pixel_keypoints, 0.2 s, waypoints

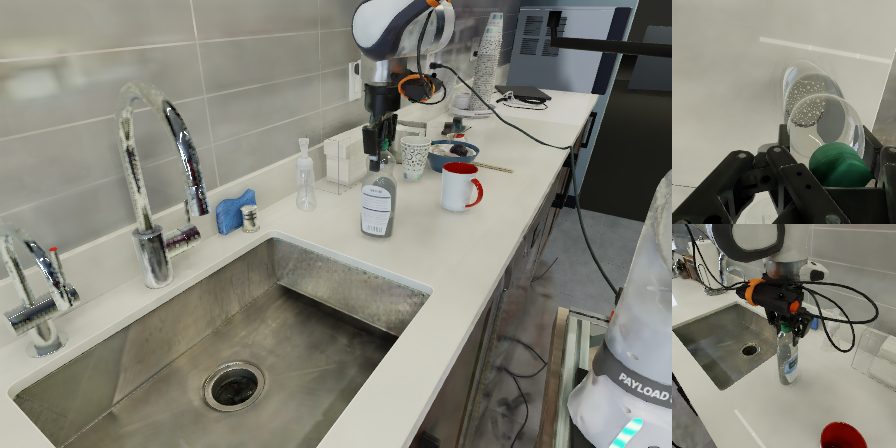R 93 -131 878, 0 88 47, -44 42 -79, 51. Camera 477, 0 -88 -48

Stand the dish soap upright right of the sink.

R567299445564387431560393466
